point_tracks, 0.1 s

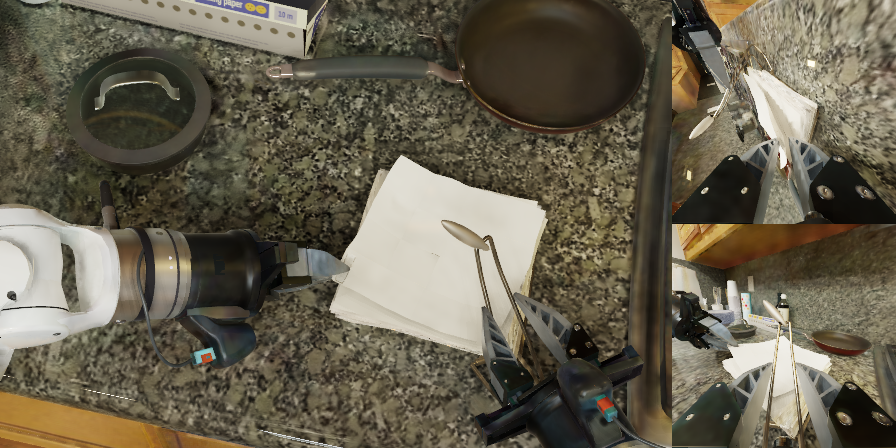R 148 76 903, -40 -72 57, 91 -37 17, 27. L -1 44 957, 85 1 52, -50 27 82, 9. Camera 920, 0 -51 -86
0: (578.5, 424.2, 0.835)
1: (481.0, 321.5, 0.899)
2: (528.9, 300.4, 0.908)
10: (216.6, 273.7, 0.894)
11: (327.0, 274.9, 0.969)
12: (342.7, 267.7, 0.945)

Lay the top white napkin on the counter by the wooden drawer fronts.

0: (579.6, 425.5, 0.837)
1: (485.6, 321.7, 0.902)
2: (527.5, 303.5, 0.909)
10: (216.2, 273.7, 0.894)
11: (329.0, 273.7, 0.965)
12: (339.9, 268.7, 0.948)
